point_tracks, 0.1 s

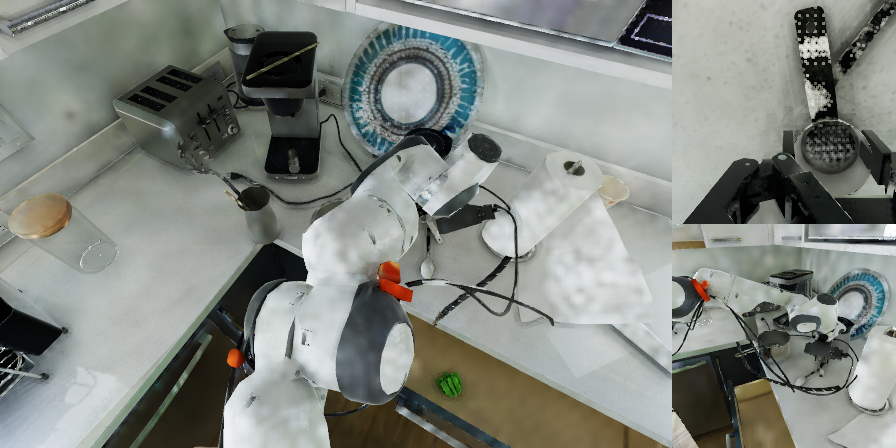R 257 -25 904, -7 36 93, -95 26 -17, 52. Camera 763, 0 -56 -83
0: (440.2, 197.5, 0.792)
1: (435.6, 212.3, 0.910)
2: (413.1, 218.6, 0.898)

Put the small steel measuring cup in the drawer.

0: (446.7, 188.3, 0.751)
1: (434.5, 206.9, 0.866)
2: (424.2, 209.8, 0.860)
